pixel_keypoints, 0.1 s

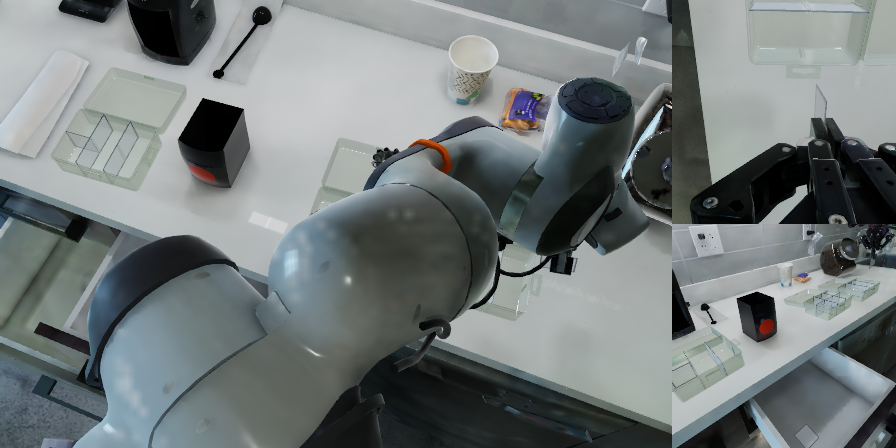R 325 46 886, 21 49 84, 29 -86 43, 1. Camera 962, 0 -45 -89

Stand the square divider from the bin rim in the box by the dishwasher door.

R724484499715556499717540497
